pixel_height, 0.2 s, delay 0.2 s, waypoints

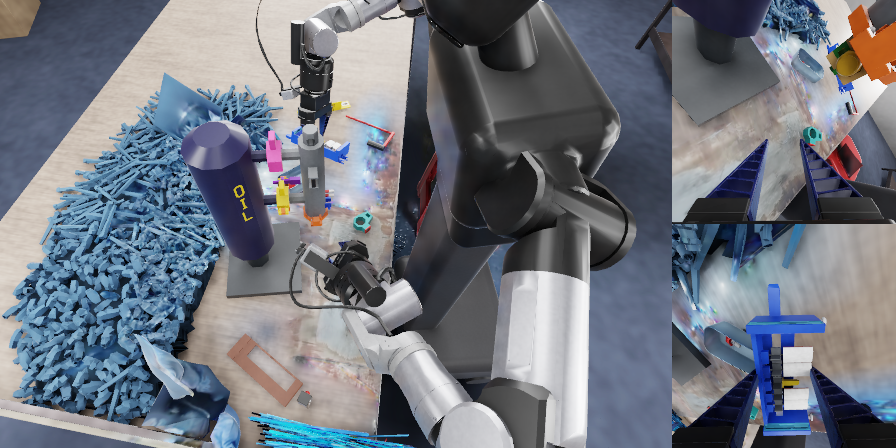R -60 809 806, -13 95 -27, 50 30 82, 63. L 2 775 410, -29 60 75, 51 -56 65, 42. Camera 887, 0 85 53, 100 0 0

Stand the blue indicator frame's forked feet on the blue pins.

R318147094485505507459 L336252112500500500500
